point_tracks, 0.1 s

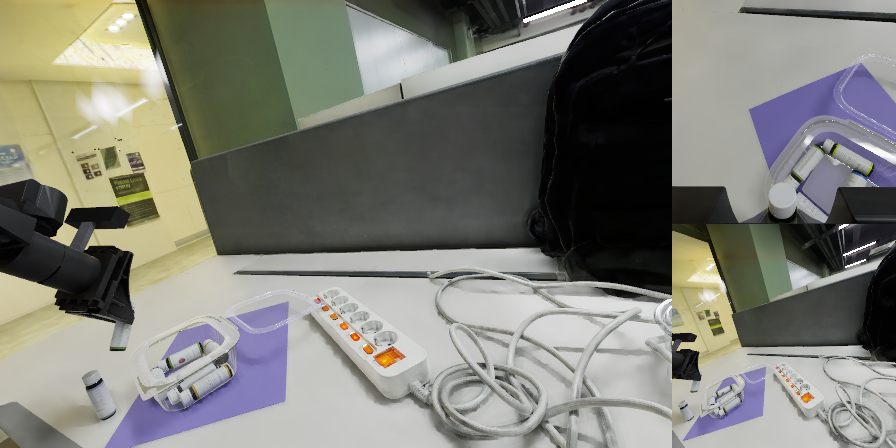R -353 156 535, 23 46 85, 97 -2 -25, 20. Camera 329, -22 -95 -23
0: (48.5, 299.6, 0.432)
1: (110.9, 318.5, 0.540)
2: (130.6, 319.7, 0.530)

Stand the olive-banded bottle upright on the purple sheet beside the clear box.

0: (39.1, 315.9, 0.443)
1: (109.9, 324.8, 0.553)
2: (119.5, 324.6, 0.548)
